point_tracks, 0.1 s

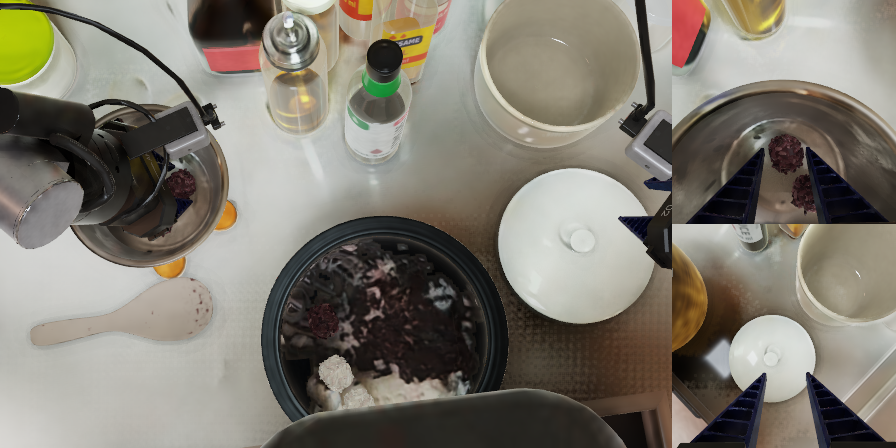R 290 -21 820, -34 -9 94, 61 -78 15, 43. L -174 -43 942, 37 -2 93, 46 87 -16, 43. Camera 956, 0 -19 -98
0: (736.5, 210.9, 0.708)
1: (621.0, 227.6, 0.816)
2: (657.5, 176.5, 0.825)
10: (109.9, 182.3, 0.831)
11: (189.9, 209.6, 0.937)
12: (165.3, 159.8, 0.947)

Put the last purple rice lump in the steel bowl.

0: (736.5, 211.1, 0.708)
1: (620.6, 228.3, 0.816)
2: (657.8, 176.1, 0.825)
10: (106.0, 180.5, 0.820)
11: (187.3, 208.1, 0.926)
12: (162.5, 158.1, 0.937)
